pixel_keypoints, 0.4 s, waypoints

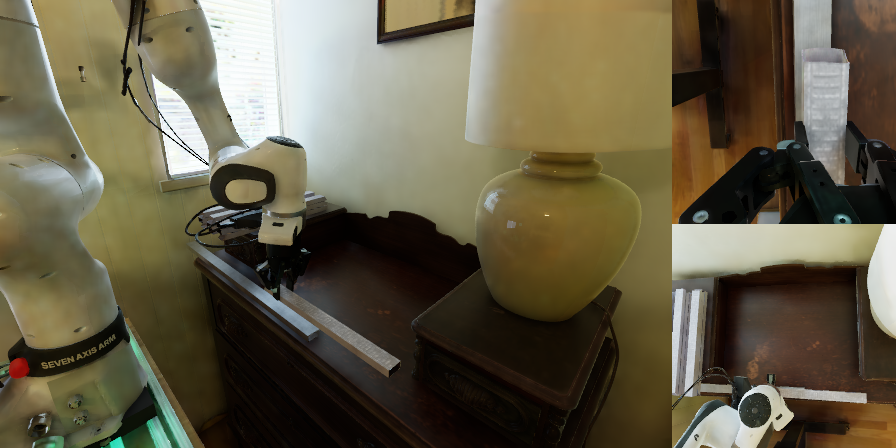R -121 154 754, -8 89 44, 74 -24 63, 32. Camera 463, -1 -94 -35

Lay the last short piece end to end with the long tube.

R494568331485647357493640333
